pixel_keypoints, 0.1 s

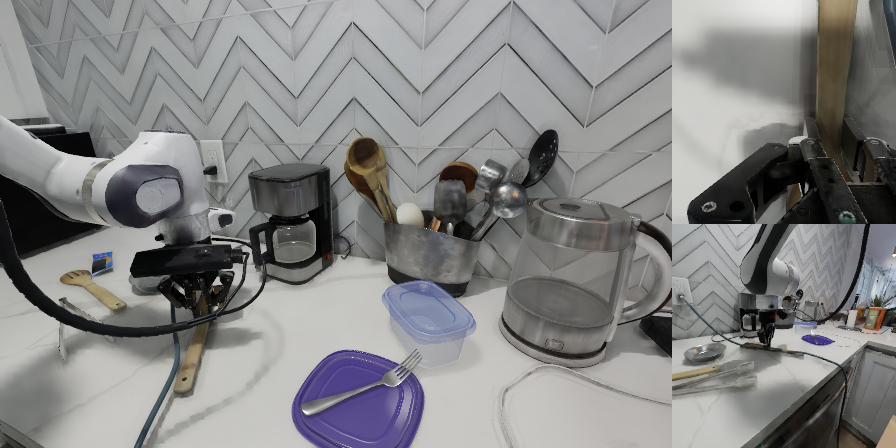R -253 177 635, 3 93 36, -99 9 -14, 23. Camera 405, -3 -93 -36

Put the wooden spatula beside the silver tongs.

R357550477375633478364636478
